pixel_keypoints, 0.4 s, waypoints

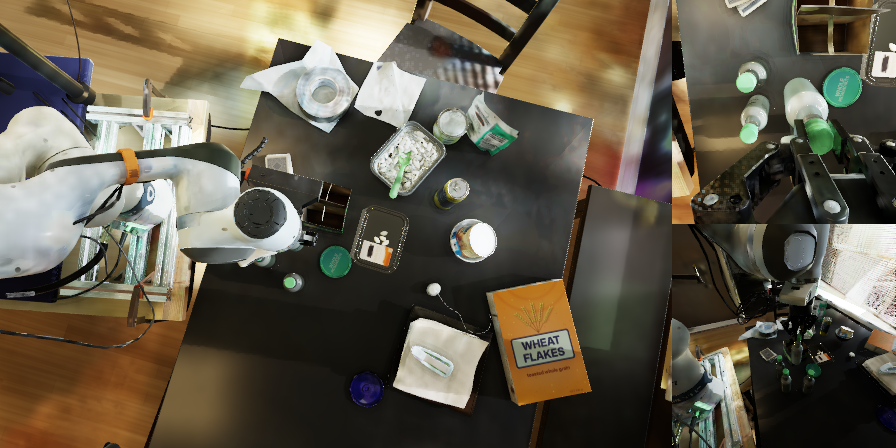R -102 26 933, 0 11 99, 97 23 -3, 26. Camera 1207, 0 -13 -99

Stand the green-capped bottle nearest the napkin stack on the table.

R451518619453525603462528604
